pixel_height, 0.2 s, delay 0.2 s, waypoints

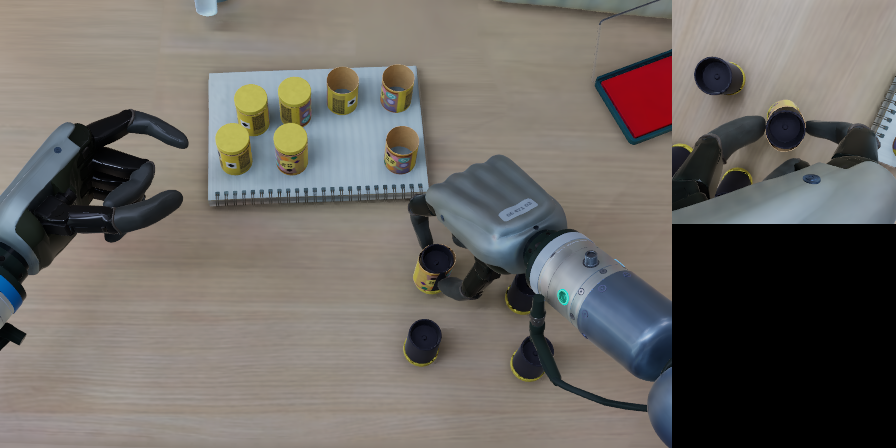R 99 834 330, -27 96 -11, -42 -1 91, 30, tips 15 57 144, 12 122 144, 1 82 87, -17 76 79, -36 79 73. L -114 675 343, 93 -35 12, -1 29 96, 49, tips 12 44 143, 13 129 145, 21 79 98, 37 78 84, 54 84 80. Camera 879, 1 91 41, 100 -1 0

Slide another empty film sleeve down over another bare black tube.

R440251072494507516495t500499500i500500500 L175170204500499501506t500501500i500498500r500500500
